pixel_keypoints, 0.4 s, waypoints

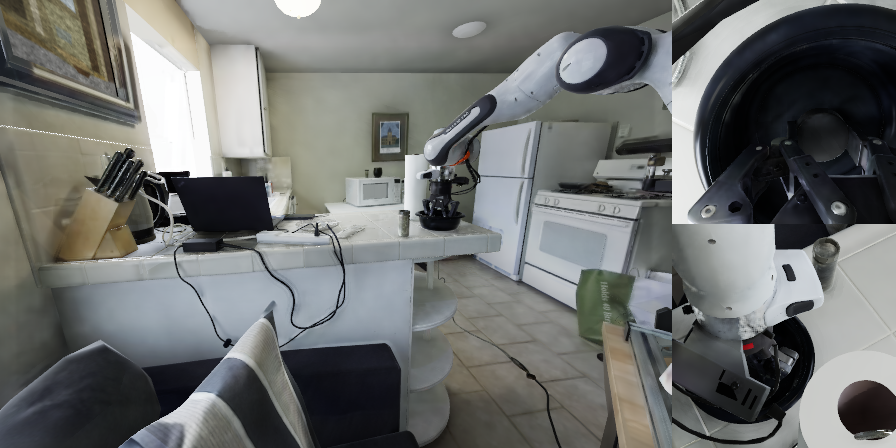R 398 -2 1006, 4 98 22, 63 15 -77, 45. Camera 251, -4 -97 -22

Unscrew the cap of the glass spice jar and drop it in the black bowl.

R604452500593497504612501495
